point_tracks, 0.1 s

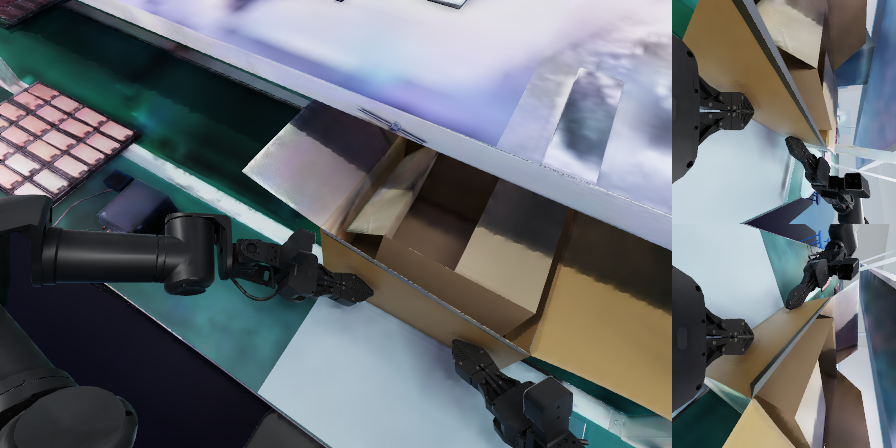R 225 230 643, -35 -36 86, 90 -37 21, 0. L 57 139 701, 87 30 40, -5 85 -52, 0. Camera 758, 0 -54 -84
0: (509.9, 401.6, 0.540)
1: (454.2, 351.8, 0.641)
2: (463.3, 346.9, 0.645)
10: (310.7, 279.6, 0.653)
11: (364.4, 298.4, 0.696)
12: (364.5, 288.9, 0.706)

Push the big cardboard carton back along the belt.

0: (517.1, 382.4, 0.552)
1: (462.0, 335.6, 0.653)
2: (470.9, 331.0, 0.657)
10: (319.2, 265.3, 0.665)
11: (371.8, 283.8, 0.708)
12: (371.7, 274.6, 0.718)
